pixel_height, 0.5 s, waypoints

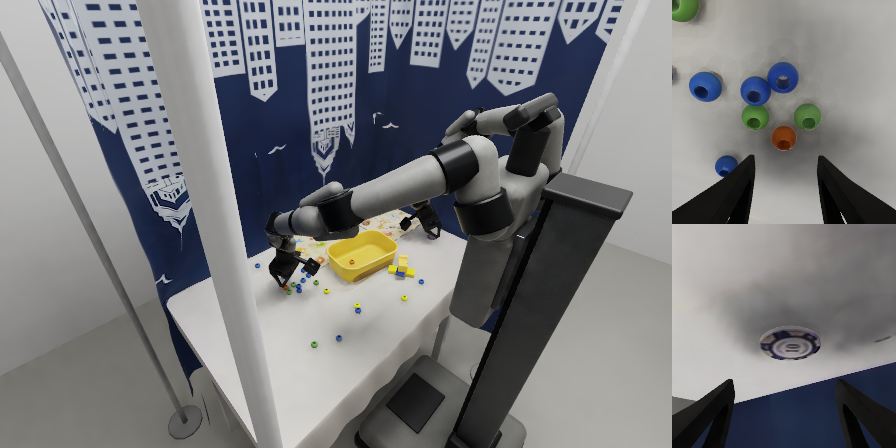R 391 734 1077, 50 87 2, -4 0 100, 65. L -165 730 787, -10 99 3, -31 0 -95, 40. Camera 772, 0 55 84, 100 0 0

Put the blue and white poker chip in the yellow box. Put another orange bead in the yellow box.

R433235013500500500501 L285286015500500500501
